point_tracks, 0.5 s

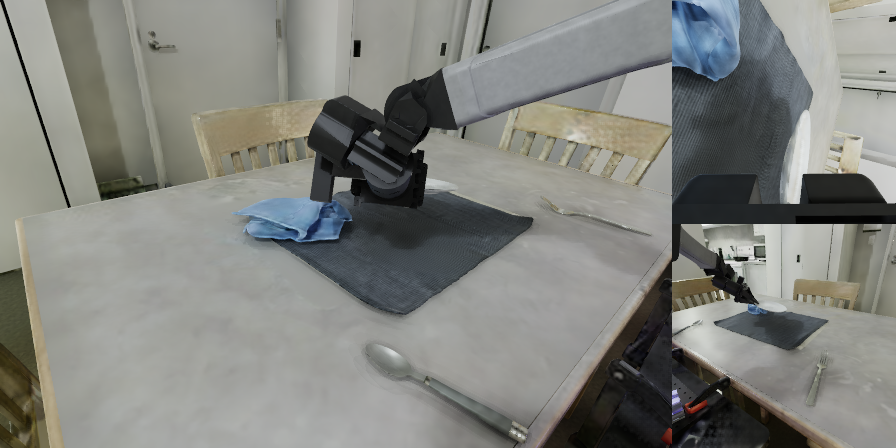R 129 -55 576, 16 3 99, 13 -99 1, 4. Camera 314, 5 -88 -47
0: (423.1, 177.7, 0.458)
1: (416.0, 197.0, 0.576)
2: (418.0, 181.9, 0.577)

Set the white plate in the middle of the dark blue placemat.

0: (412.0, 213.2, 0.479)
1: (405.8, 224.0, 0.598)
2: (407.2, 212.0, 0.598)
